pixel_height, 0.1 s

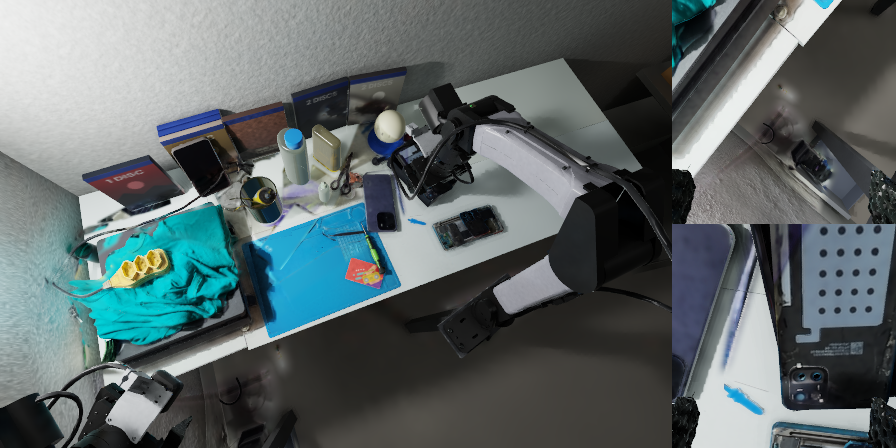R 212 679 340, -4 100 7, 89 1 45, 84. L -264 579 -102, 17 94 29, 86 0 -51, 85. Camera 768, 1 94 33, 100 -1 0

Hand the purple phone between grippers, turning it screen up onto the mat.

R413191083493523497501 L163408189500500500499
